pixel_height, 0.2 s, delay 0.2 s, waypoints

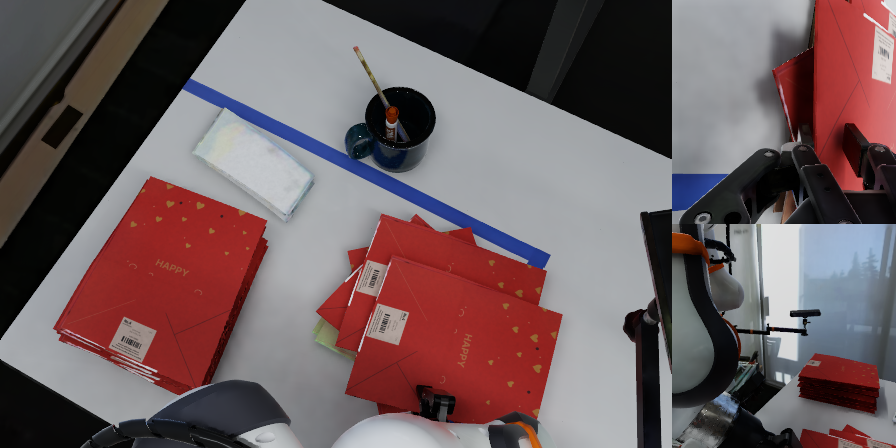R 113 1191 270, -7 67 74, 18 -72 67, 30. Camera 1251, 0 91 40, 100 0 0

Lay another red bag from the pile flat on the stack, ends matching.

R426394121497501501471
